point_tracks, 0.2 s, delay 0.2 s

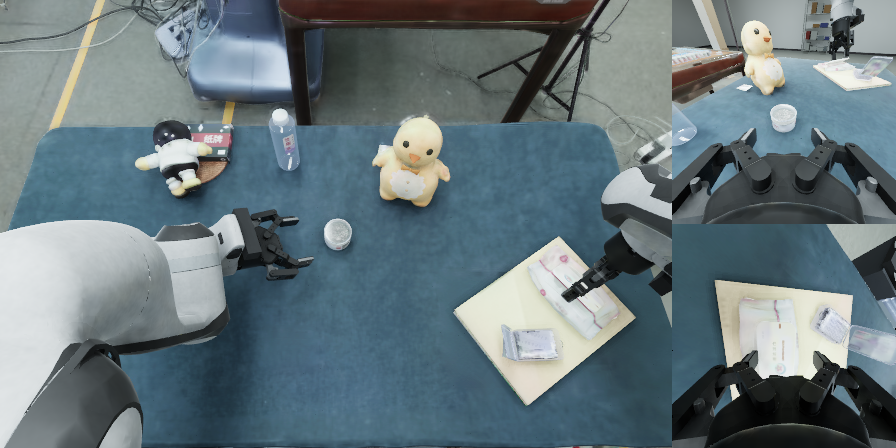R 482 127 807, -28 61 74, -79 29 -54, 85. L -70 34 842, 82 -11 56, 37 86 -37, 85. Camera 851, 0 -39 -92
0: (627.2, 254.3, 0.718)
1: (590.1, 278.4, 0.835)
2: (565.6, 298.2, 0.778)
10: (247.7, 248.6, 0.774)
11: (310.7, 263.0, 0.823)
12: (293.8, 219.0, 0.861)

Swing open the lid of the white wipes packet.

0: (610.7, 269.1, 0.699)
1: (596.7, 277.9, 0.816)
2: (559.3, 306.4, 0.793)
